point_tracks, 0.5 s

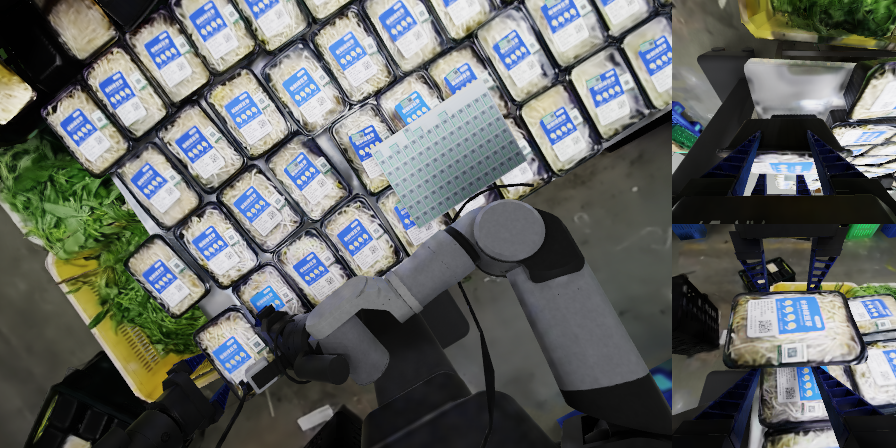R -144 242 717, -59 31 74, -56 -82 -10, 72. L -249 303 730, 28 -30 91, -57 -81 -10, 70. Camera 828, 0 12 -99
0: (296.5, 335.1, 0.628)
1: (280.1, 356.6, 0.722)
2: (254.6, 321.9, 0.713)
10: (180.3, 411.1, 0.621)
11: (206.4, 349.7, 0.726)
12: (231.9, 382.4, 0.735)

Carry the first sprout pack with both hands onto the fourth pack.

0: (325.0, 311.4, 0.614)
1: (305.8, 335.3, 0.710)
2: (280.1, 300.0, 0.701)
10: (213.5, 383.5, 0.612)
11: (235.9, 325.0, 0.716)
12: (261.0, 358.4, 0.725)
